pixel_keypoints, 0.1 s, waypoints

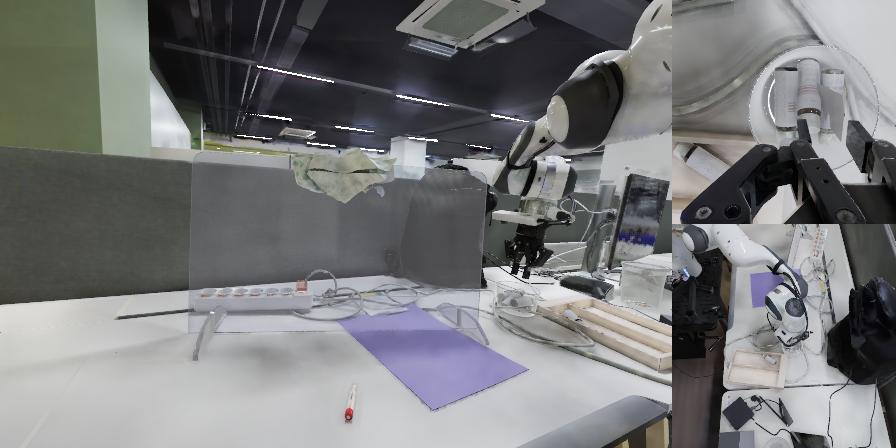R 559 148 834, -18 98 10, -29 -15 94, 34. Camera 330, 5 -99 -12

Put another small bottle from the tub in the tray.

R695514499693575500679569490
